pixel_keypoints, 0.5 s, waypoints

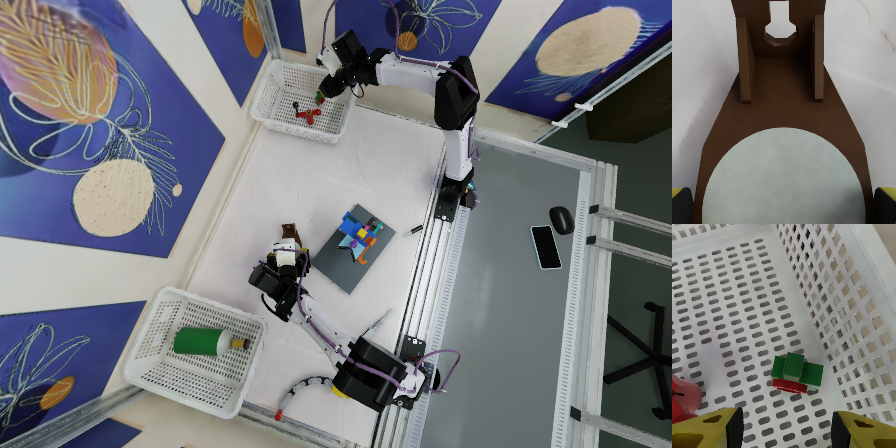R -34 -490 855, -57 -23 79, 57 -80 18, 34. L -150 93 804, -7 -53 84, 100 -9 3, 73. Camera 847, -1 -23 -97

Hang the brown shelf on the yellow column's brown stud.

R511280500487299501494286499 L454614423478577428462568438
